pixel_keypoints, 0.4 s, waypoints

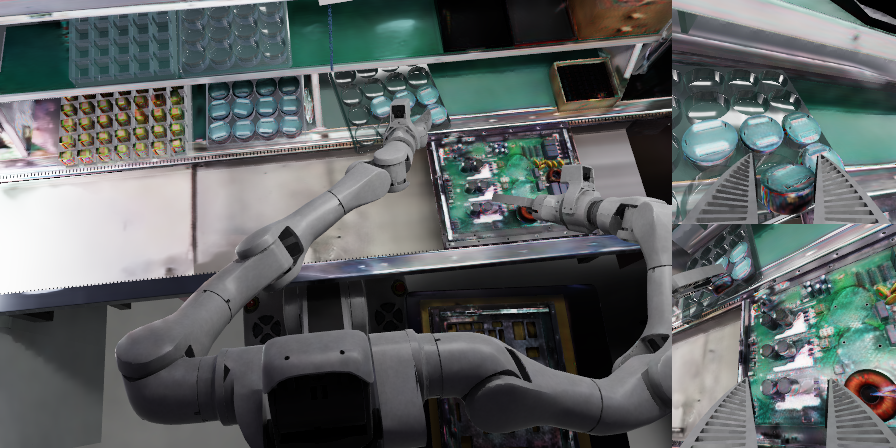R 425 -57 1246, -42 -14 90, 89 13 44, 81. L 206 -288 1354, 27 -51 82, 95 -1 -31, 66. Camera 1252, -2 -32 -95

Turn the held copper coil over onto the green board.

R712473500657461499689470501 L571367503592341504563344502
